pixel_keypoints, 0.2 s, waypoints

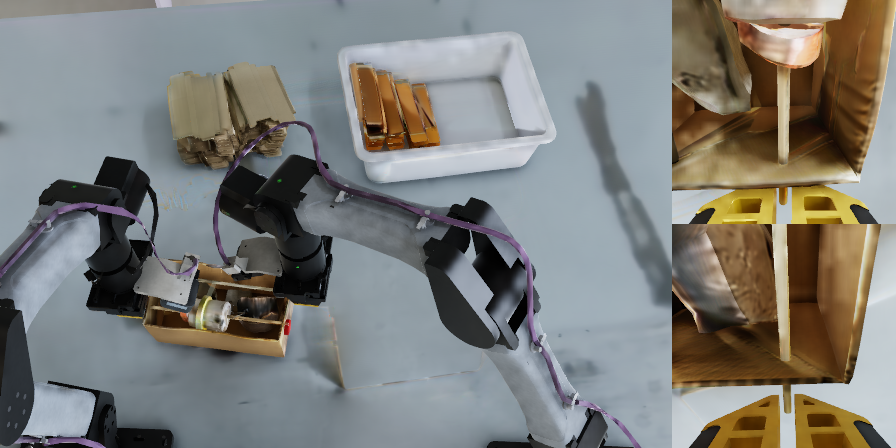R -37 95 1092, 7 55 84, 15 -83 53, 3. L -272 109 1080, 6 53 85, -12 85 -52, 3. Camera 1053, 0 -52 -85

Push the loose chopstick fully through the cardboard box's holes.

R457533501461606503462589501 L280554501305628501309609499
